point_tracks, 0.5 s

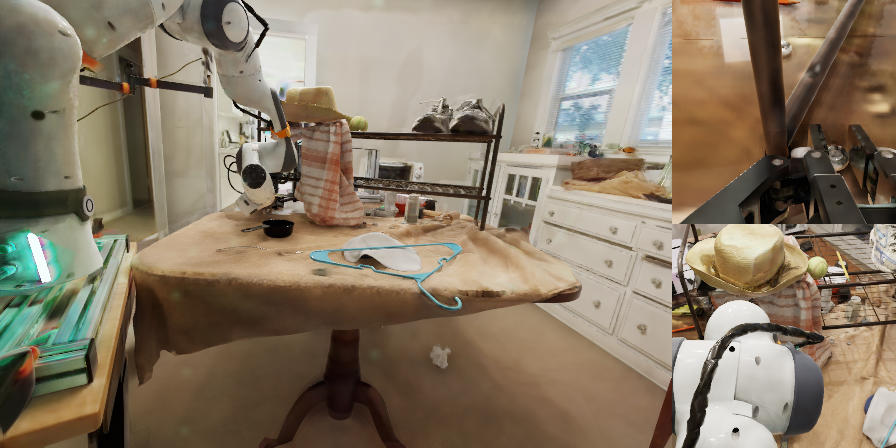R -266 -60 1203, -10 22 97, 99 10 8, 17. Camera 256, 6 -97 -24
0: (264.3, 199.6, 1.087)
1: (263.4, 208.1, 1.202)
2: (272.9, 209.1, 1.205)

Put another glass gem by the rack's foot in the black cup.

0: (263.1, 192.2, 1.031)
1: (264.4, 202.5, 1.146)
2: (269.8, 203.1, 1.148)
